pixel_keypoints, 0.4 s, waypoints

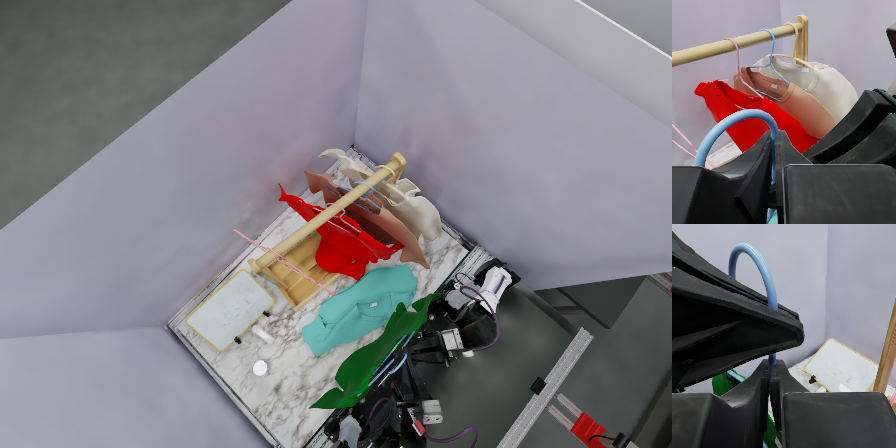R 161 331 846, -94 8 -34, -20 -93 32, 6. L 165 312 806, -5 -100 3, 100 -5 7, 5. Camera 1478, 0 -27 -96

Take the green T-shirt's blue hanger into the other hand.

R602681502565709499561682506 L553777496553701495546703496
